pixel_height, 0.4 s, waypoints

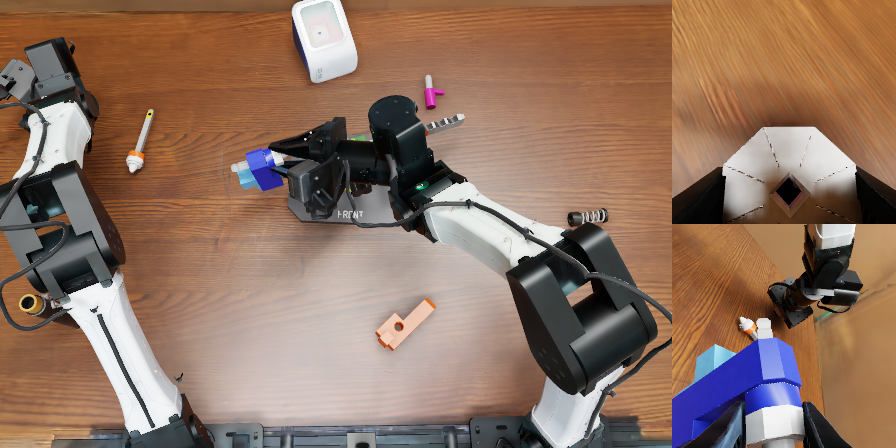R -79 724 337, -95 24 20, -7 -79 61, 28. L -497 874 487, -62 71 33, 47 0 88, 57. Camera 896, 0 95 31, 100 0 0

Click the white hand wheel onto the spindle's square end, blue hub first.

R274164173499495501472 L048113023500500500459
